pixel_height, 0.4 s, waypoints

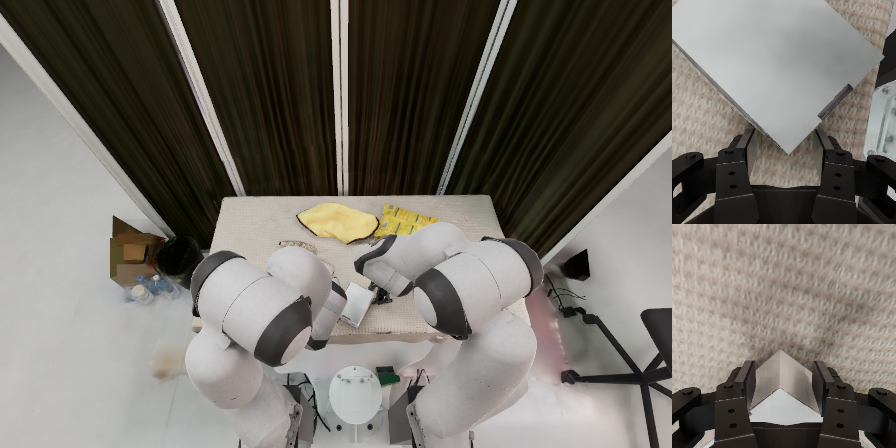R 106 1136 471, -33 94 -8, 23 0 -97, 40. L -33 1132 412, 33 94 9, 25 1 -97, 40. Camera 1169, -2 82 56, 100 2 0

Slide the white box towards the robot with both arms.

R373294048499499501500 L337309049499501499499
